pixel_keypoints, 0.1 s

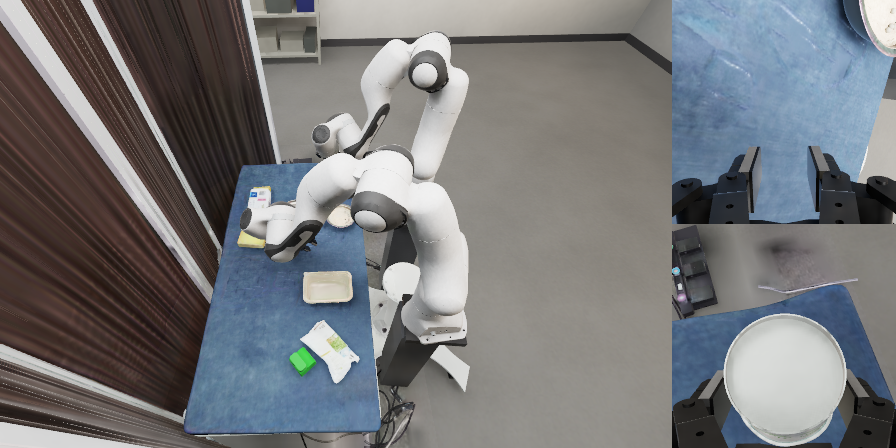R -10 -300 1484, 13 7 99, 97 17 -14, 59. L -100 82 1236, 54 30 79, 74 -62 -27, 28. Camera 1116, -1 -62 -78

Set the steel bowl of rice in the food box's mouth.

R494392500491401499505405501 L462504529486506530476521530
